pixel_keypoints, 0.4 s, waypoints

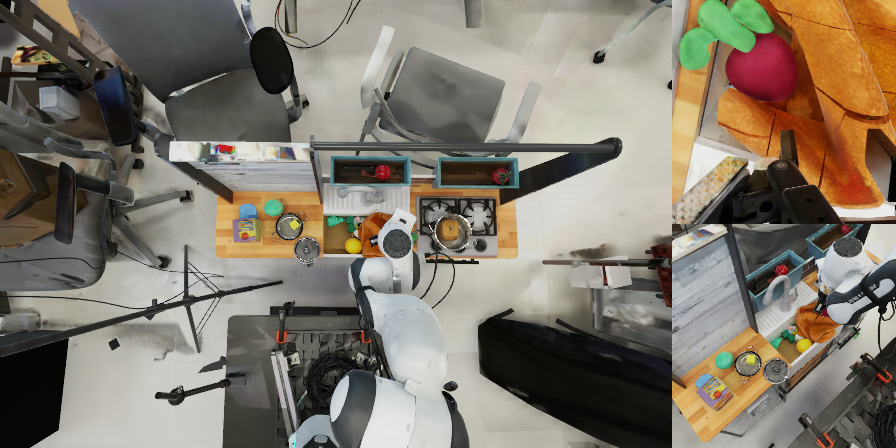R 183 37 1115, 11 -3 99, -95 29 11, 43. Camera 1308, 0 -10 -99

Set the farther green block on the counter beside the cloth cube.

R505510571519501559502506564
